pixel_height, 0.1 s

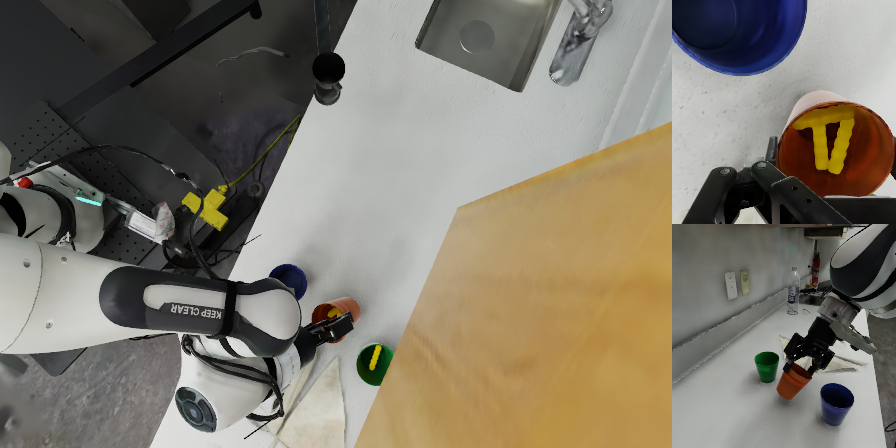R -7 881 -123, 50 84 21, 79 -54 28, 79. Camera 966, 0 100 7, 100 0 0

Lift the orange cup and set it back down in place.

R333323091508500471460
